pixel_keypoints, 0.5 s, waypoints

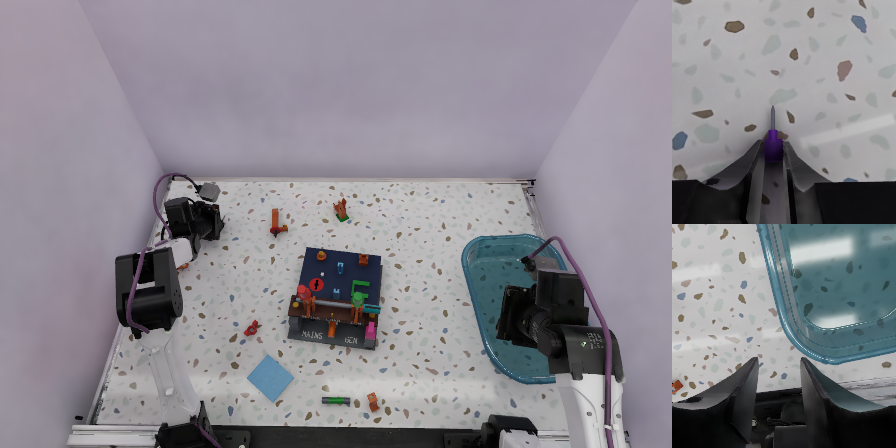R 339 199 798, 7 0 100, 99 15 -7, 34. L -340 -4 1190, 23 -39 89, 97 21 -15, 15. Camera 996, -1 -56 -83

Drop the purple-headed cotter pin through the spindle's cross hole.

R677696516631680507660701510 L364516461391495466385494466
